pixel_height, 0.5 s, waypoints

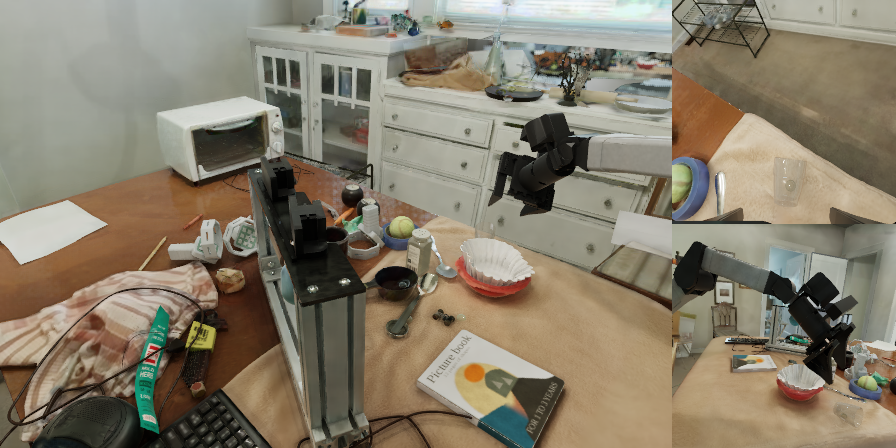R 389 446 824, -7 66 75, 95 26 -15, 74. Camera 576, 0 51 86, 100 1 0

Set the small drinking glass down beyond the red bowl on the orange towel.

R508205138500499500500
